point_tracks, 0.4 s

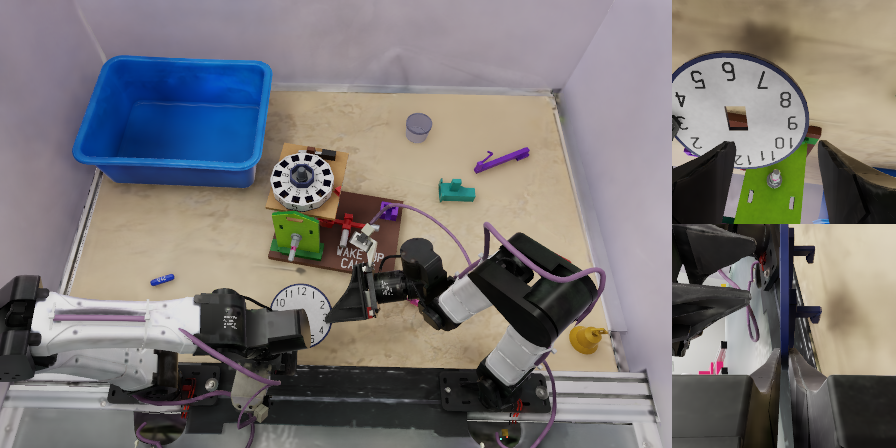R -8 168 905, -98 15 14, 15 7 99, 5. L -106 177 876, 15 27 95, -99 -2 16, 61. Camera 963, 2 -47 -88
0: (395.6, 305.9, 0.889)
1: (330.4, 315.0, 0.893)
2: (332.6, 313.5, 0.918)
10: (257.1, 316.9, 0.762)
11: (255.6, 321.4, 0.882)
12: (299.2, 323.7, 0.869)

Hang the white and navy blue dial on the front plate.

0: (395.6, 305.8, 0.888)
1: (330.6, 314.8, 0.896)
2: (332.4, 313.6, 0.915)
10: (257.4, 316.8, 0.762)
11: (255.3, 321.0, 0.883)
12: (298.5, 323.3, 0.871)
